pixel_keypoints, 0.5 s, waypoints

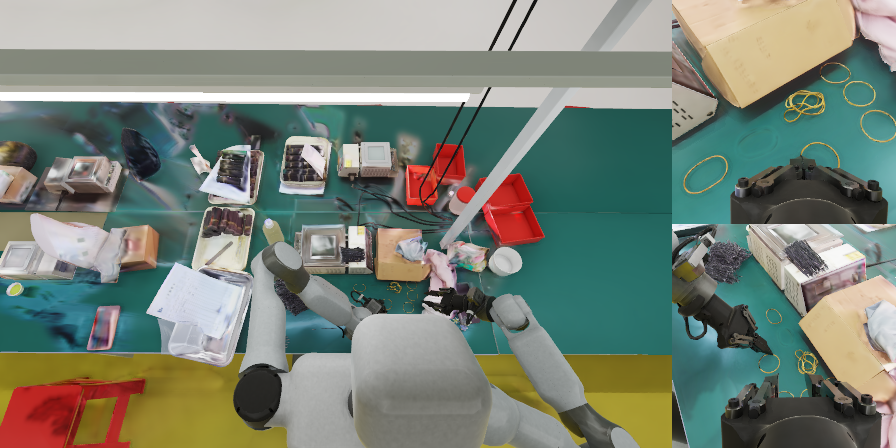R 317 263 1164, -57 7 82, 47 -79 40, 32. L 188 311 1320, 39 -7 92, 77 58 -28, 0. Camera 1330, 0 -44 -90

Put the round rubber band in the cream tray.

R617616500586621499592598502 L536625479546615481542610481
